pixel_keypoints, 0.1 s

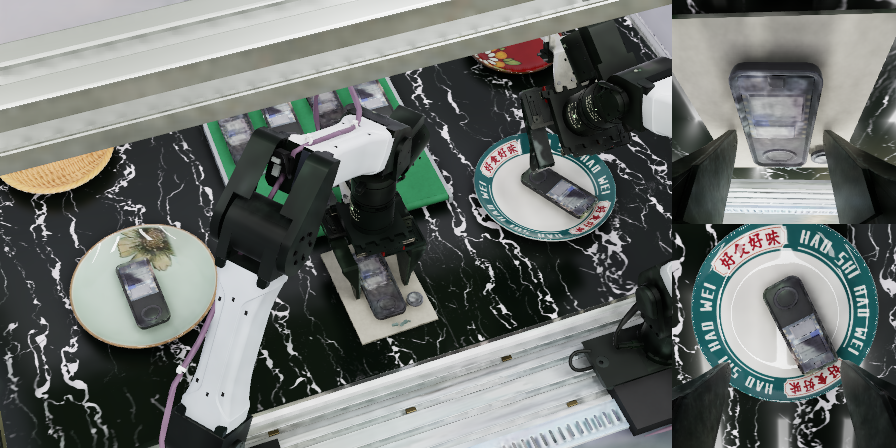R 308 -98 1430, -19 8 98, 94 -27 20, 78. L 57 75 1423, -1 63 78, 94 -27 22, 64. Camera 1198, 0 -61 -80

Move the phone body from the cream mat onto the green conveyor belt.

R762371500690407500757379500 L546491492572560493511588492
